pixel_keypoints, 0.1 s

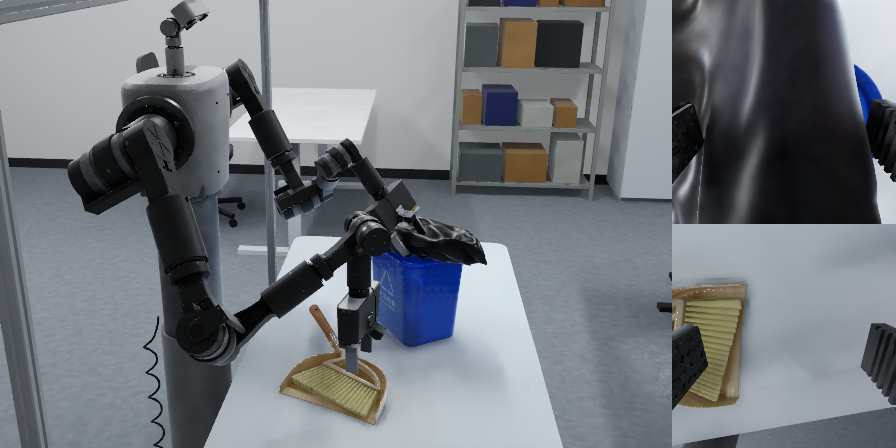R 47 269 1556, 1 94 34, -35 32 -88, 79. L 193 43 1935, 56 80 20, -57 55 -61, 80. Camera 991, 0 -94 -34

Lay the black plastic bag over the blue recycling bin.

R523616501531678503514714499 L544457498560531497581498498
